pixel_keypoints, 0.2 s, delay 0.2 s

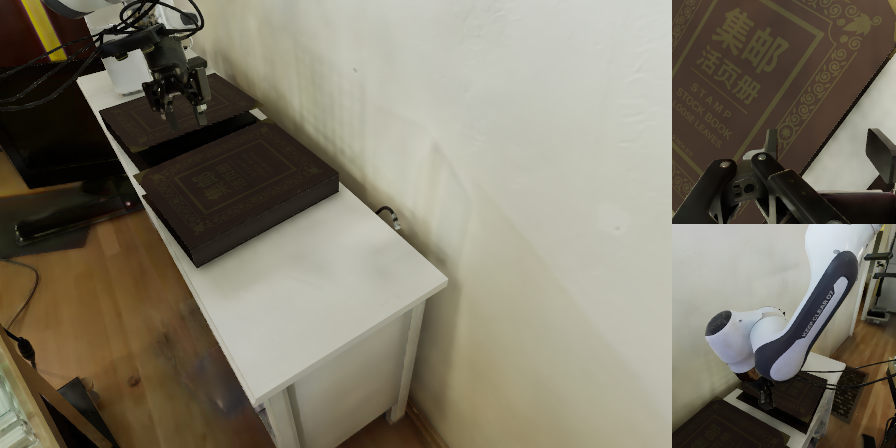R -299 -200 881, 22 92 32, -91 8 40, 68. Camera 570, -3 -72 -69

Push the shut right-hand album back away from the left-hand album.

R335255493378340520334355487
